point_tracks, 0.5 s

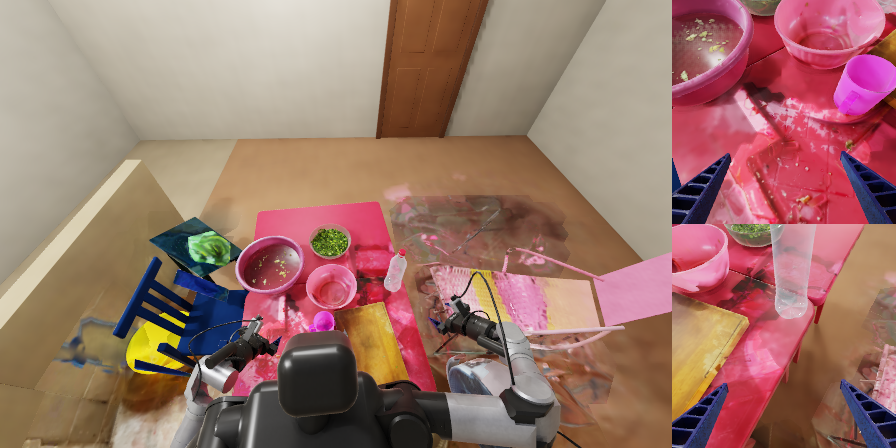R 431 366 1062, -47 -10 88, 81 -45 38, 103. L -270 438 1035, 37 -11 92, 88 36 -31, 103. Camera 1240, -2 -66 -75
0: (464.7, 323.8, 0.957)
1: (428.8, 319.8, 1.039)
2: (448.0, 302.8, 1.086)
10: (249.7, 347.4, 0.924)
11: (282.1, 338.7, 1.015)
12: (258.0, 323.8, 1.054)

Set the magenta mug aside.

10: (283.9, 337.0, 0.977)
11: (313.2, 339.0, 1.049)
12: (294.7, 318.0, 1.108)
